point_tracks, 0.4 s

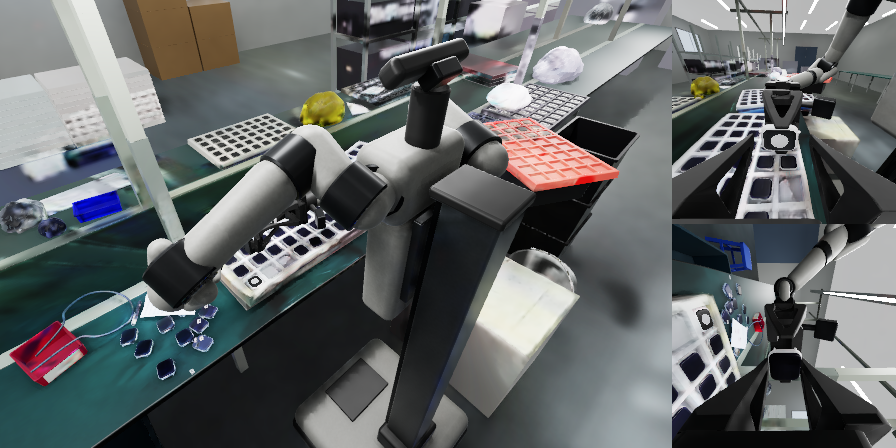R -168 -15 929, -73 44 -52, 0 -76 -65, 37. L -182 -8 917, 73 -44 52, 69 46 -56, 67. Camera 791, 0 -77 -64
0: (308.1, 200.3, 0.991)
1: (274.9, 226.3, 0.947)
2: (272.4, 209.9, 0.911)
10: (227.5, 242.1, 0.854)
11: (277.4, 228.6, 0.893)
12: (258.6, 213.6, 0.942)

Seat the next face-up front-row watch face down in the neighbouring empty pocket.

0: (308.0, 199.9, 0.992)
1: (273.9, 220.7, 0.936)
2: (273.1, 215.0, 0.923)
10: (228.6, 241.1, 0.857)
11: (277.4, 227.0, 0.898)
12: (260.3, 213.4, 0.943)
